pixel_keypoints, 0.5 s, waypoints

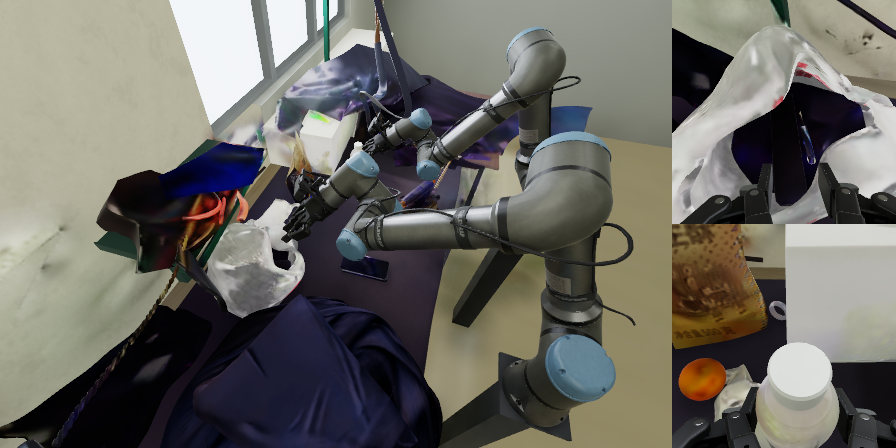R 86 -275 1282, -71 29 64, 29 -71 64, 62. L -142 28 902, -72 56 42, -4 -64 77, 41. Camera 887, 0 -67 -74

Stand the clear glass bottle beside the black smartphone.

R547371490522394505524385482 L489490440462511458457537448
